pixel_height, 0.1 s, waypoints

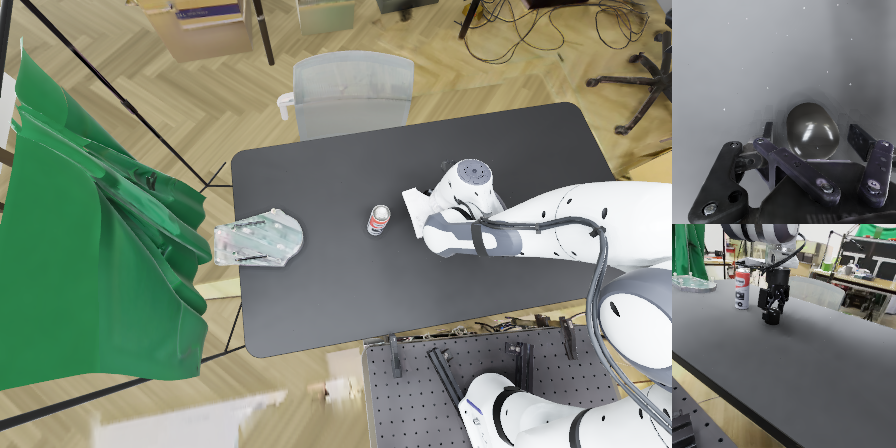R 290 906 290, 0 100 -1, -21 1 98, 86. Camera 928, 0 95 30, 100 0 0

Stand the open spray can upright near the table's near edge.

R433216082500500500502
